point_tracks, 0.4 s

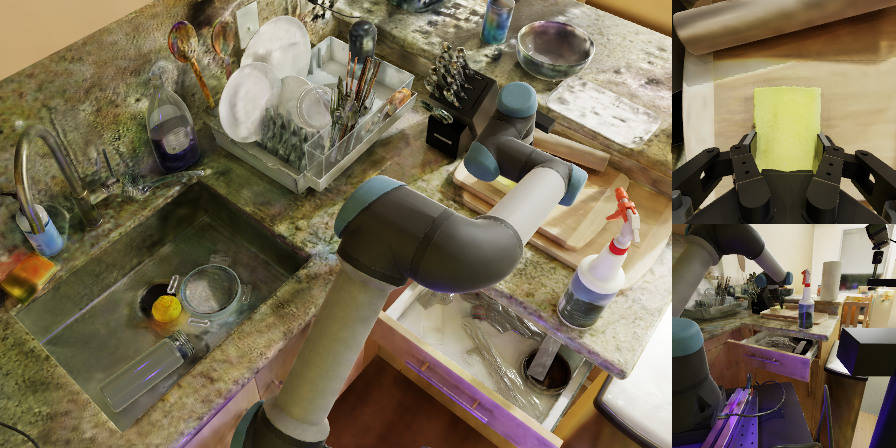R 423 -128 1398, 24 40 88, 70 56 -45, 56. Camera 1247, 0 -62 -78
0: (515.0, 143.9, 1.293)
1: (500.7, 162.0, 1.415)
2: (527.3, 178.6, 1.381)

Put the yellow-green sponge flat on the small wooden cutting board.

0: (513.3, 149.0, 1.305)
1: (506.0, 170.9, 1.418)
2: (518.4, 178.7, 1.402)
